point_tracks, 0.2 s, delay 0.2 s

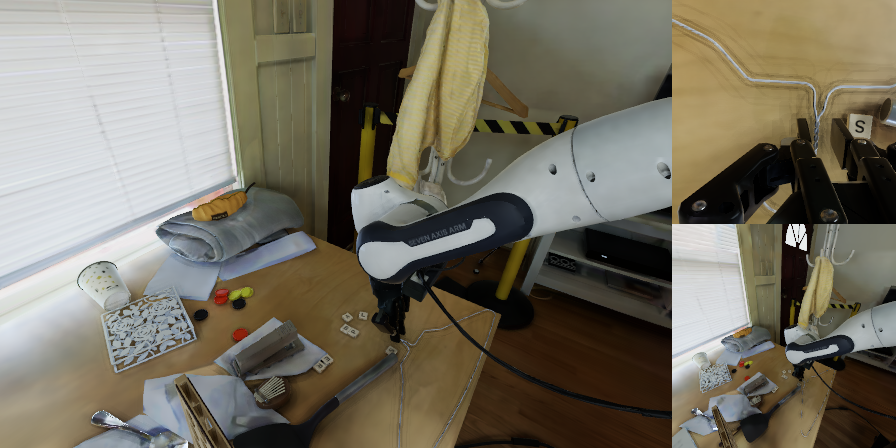R 133 234 757, 21 90 38, -56 43 -71, 23. Camera 616, 4 -85 -52
0: (389.3, 286.4, 0.711)
1: (401.9, 326.4, 0.772)
2: (393.3, 339.3, 0.742)

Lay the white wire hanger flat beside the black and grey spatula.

0: (389.9, 284.0, 0.707)
1: (402.5, 324.8, 0.767)
2: (394.0, 337.4, 0.737)
